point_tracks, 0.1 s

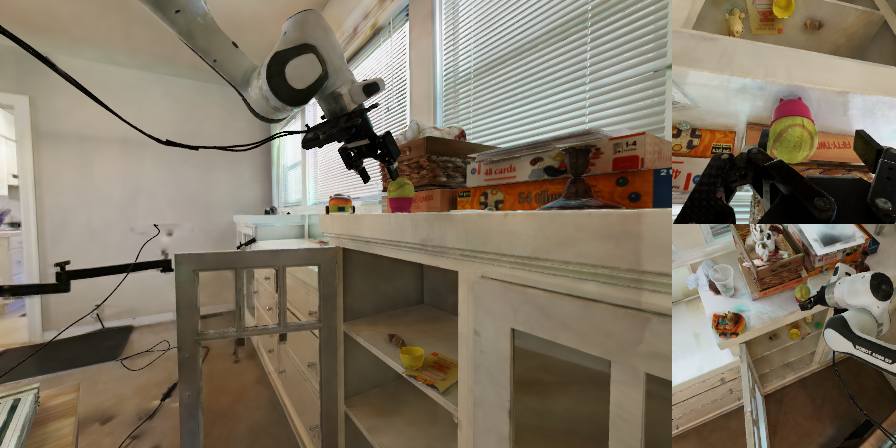R 104 -103 628, 49 75 44, -63 -4 77, 82. Camera 388, -2 -100 -4
0: (357.3, 133.2, 0.576)
1: (399.0, 177.6, 0.589)
2: (365.3, 181.6, 0.668)

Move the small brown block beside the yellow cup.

0: (337.4, 161.8, 0.578)
1: (377.7, 205.8, 0.596)
2: (349.4, 204.2, 0.673)
